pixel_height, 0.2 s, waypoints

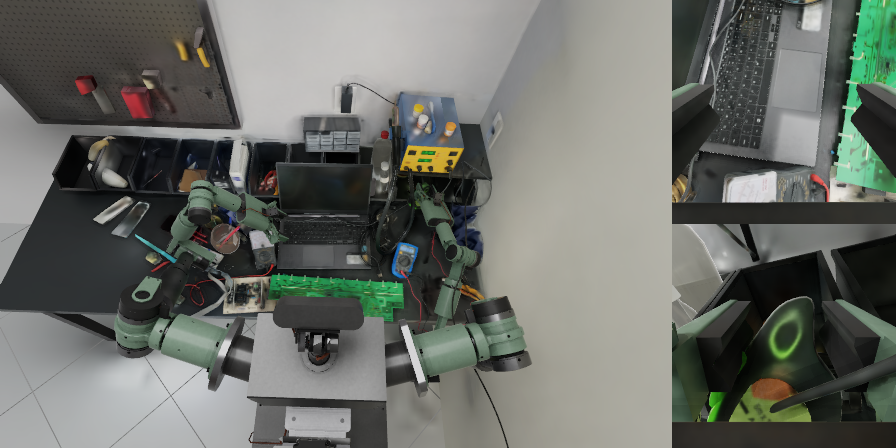R 369 1144 820, -10 26 96, 97 23 4, 40. L -147 1068 595, 58 81 10, 15 1 -99, 73. Camera 1294, 2 87 50, 100 -2 0

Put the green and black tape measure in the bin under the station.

R422179156513499501460 L285227226500500500502
